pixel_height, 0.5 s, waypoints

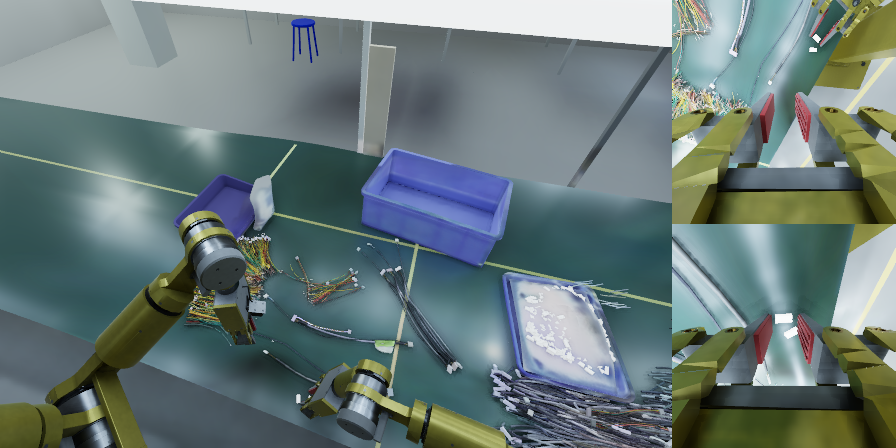R -72 905 239, -39 91 13, -50 -9 -86, 28. L -200 699 319, 0 100 0, 11 0 -99, 24. Base. Camera 928, 0 73 69, 100 1 0

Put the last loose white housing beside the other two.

R314393051500500500502 L250333229500500500501 B500500500
